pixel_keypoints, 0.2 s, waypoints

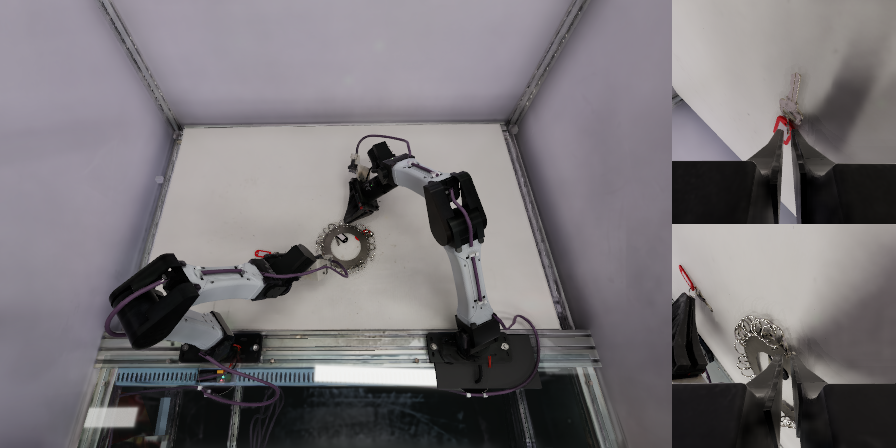R 35 -19 1074, -72 43 55, 66 15 74, 8. L -173 94 1015, -5 -23 97, 5 97 23, 7. Camera 951, -1 -49 -87

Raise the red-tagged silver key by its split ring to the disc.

R543463502510491505514493499 L433574500439557500438544501
